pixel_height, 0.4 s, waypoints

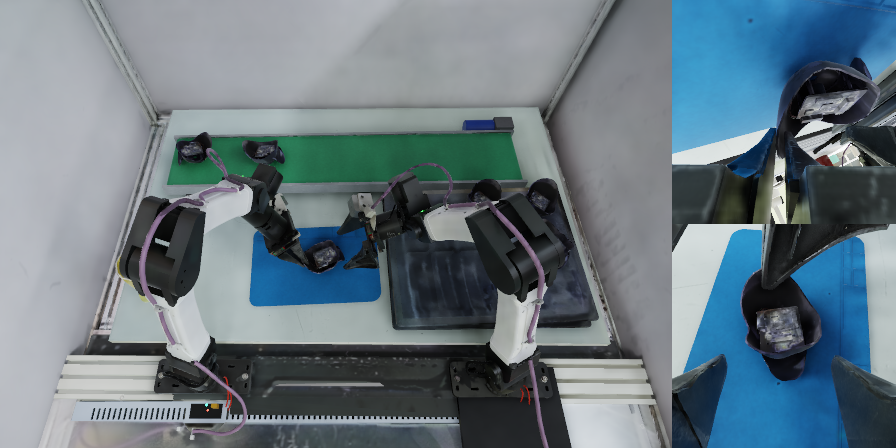R 2 884 452, -94 30 -18, -18 3 98, 84. L -95 899 430, 48 87 -9, 83 -42 37, 5. Camera 950, -2 86 50, 100 2 0

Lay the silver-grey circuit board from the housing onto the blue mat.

R342245078501495505501 L303259051500500500495
